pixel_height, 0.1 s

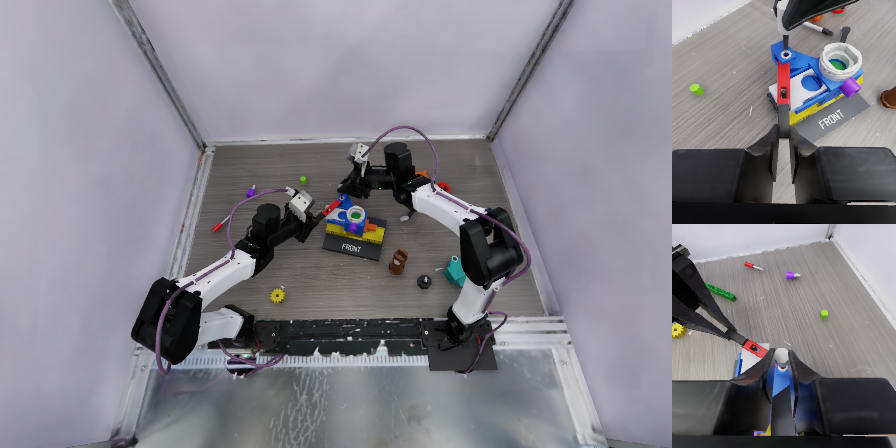R -6 759 548, -94 26 23, 24 -1 97, 17. L -90 816 469, 66 34 67, 71 0 -70, 14. Camera 956, -3 87 49, 100 3 0

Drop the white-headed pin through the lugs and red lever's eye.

R342186198500500500483 L315219142501502500486
